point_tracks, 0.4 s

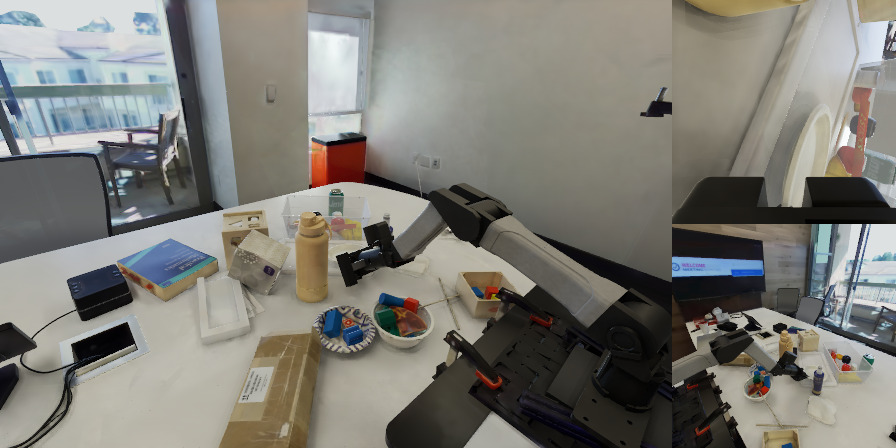R 81 115 1053, -49 21 85, -32 -94 5, 3. Camera 621, 3 -89 -46
0: (383.8, 254.8, 0.951)
1: (362.3, 263.1, 1.052)
2: (359.9, 256.3, 1.053)

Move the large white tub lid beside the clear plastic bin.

0: (383.8, 255.3, 0.951)
1: (363.2, 266.2, 1.051)
2: (358.9, 253.8, 1.053)
